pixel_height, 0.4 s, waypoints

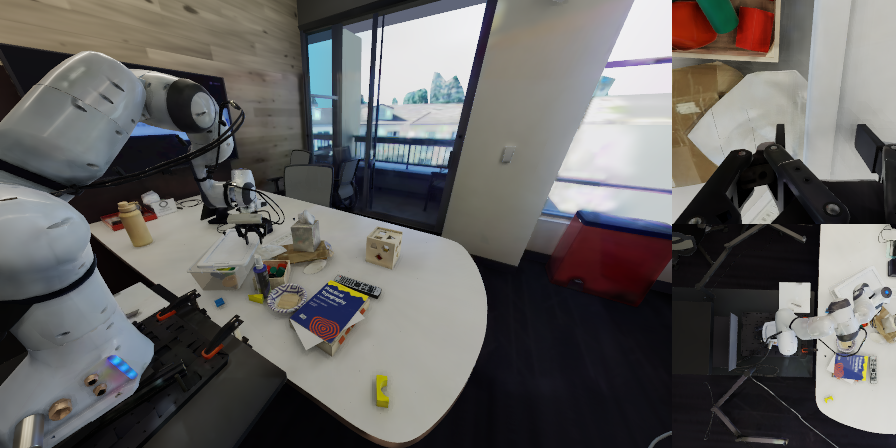R -393 524 890, -1 100 0, -100 -1 -8, 60. Camera 655, 0 44 90, 100 1 0

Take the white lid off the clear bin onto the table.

R254243129500503499499
